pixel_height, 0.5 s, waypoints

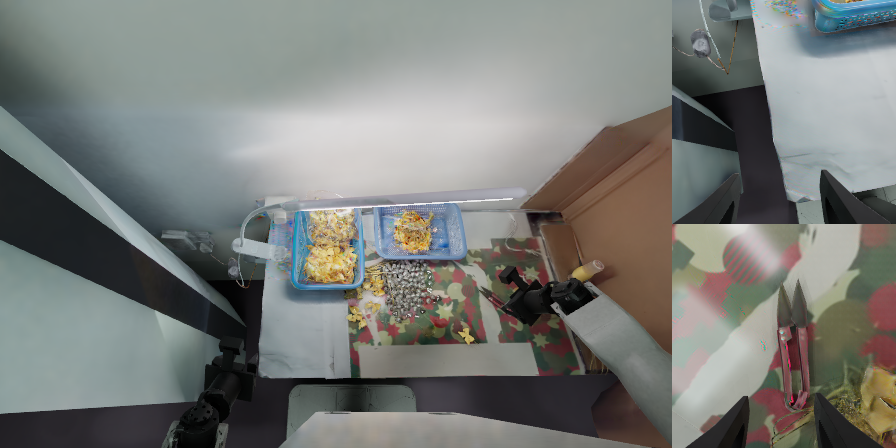R 478 917 215, -18 97 18, 75 2 66, 40. L -214 827 71, 11 77 63, 99 0 -17, 49. Base. Head 0 63. Camera 979, 0 89 45, 100 0 0

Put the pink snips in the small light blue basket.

R511304063500500499501 L245358152500500500501 B500500500
